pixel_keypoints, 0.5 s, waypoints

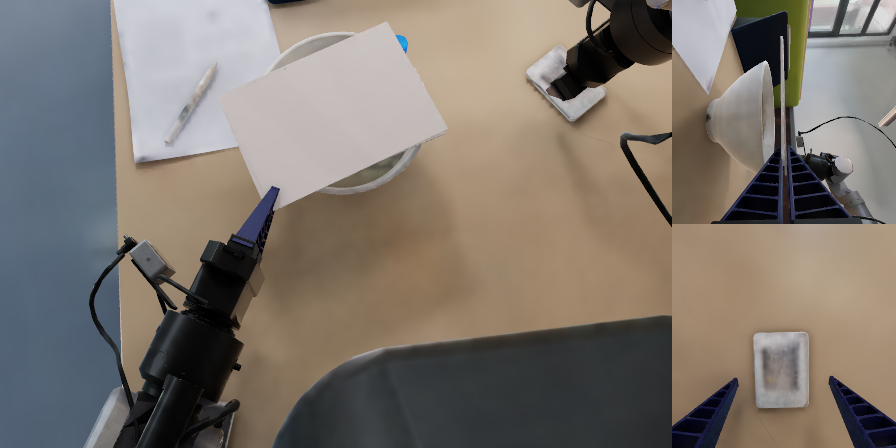R 310 -201 923, -19 2 98, 77 -62 16, 93. L -71 -31 791, 36 -90 26, 1 -27 -96, 7. Camera 885, 0 -26 -96

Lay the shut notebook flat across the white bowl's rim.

R795231500707307500771229500 L406595501446441504448449496
